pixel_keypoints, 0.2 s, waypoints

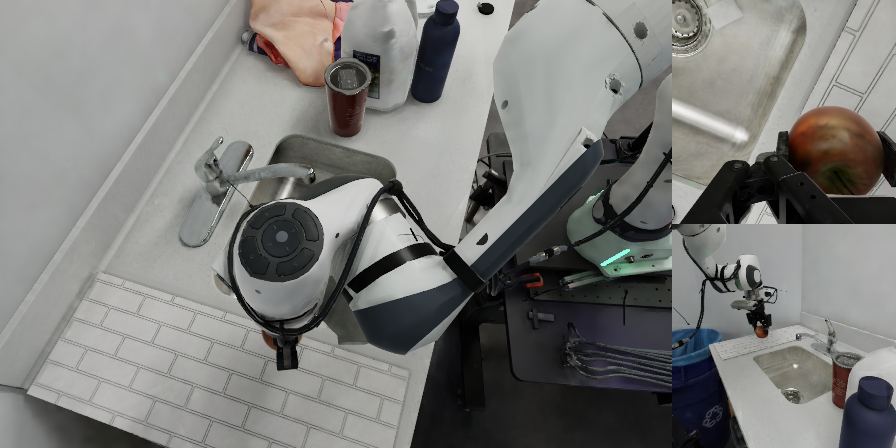R -78 160 655, -10 43 90, 11 90 -42, 63. Camera 747, 0 -45 -89

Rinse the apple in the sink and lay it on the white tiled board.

R425688468430686461431732486
